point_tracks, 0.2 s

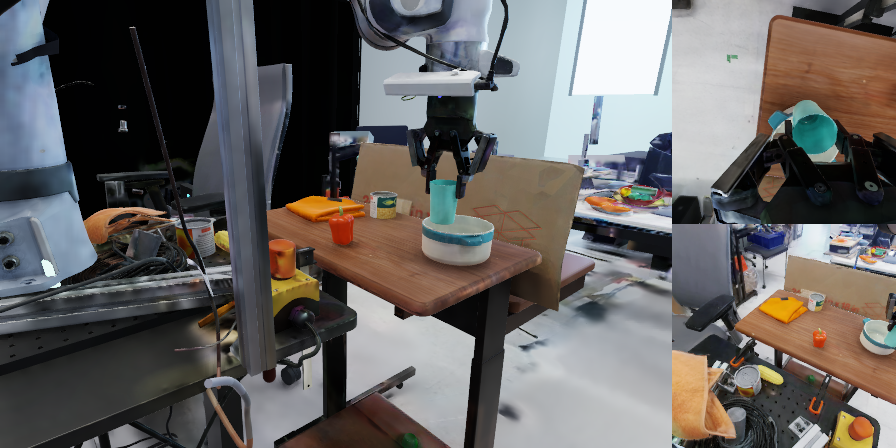R 176 -56 679, 0 95 30, -75 -20 63, 49. Camera 268, 0 -96 -28
0: (451.2, 112.5, 0.643)
1: (465.0, 192.5, 0.658)
2: (426.0, 186.2, 0.701)

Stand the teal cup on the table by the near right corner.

0: (435.3, 105.1, 0.614)
1: (438.5, 187.1, 0.640)
2: (421.8, 184.7, 0.658)
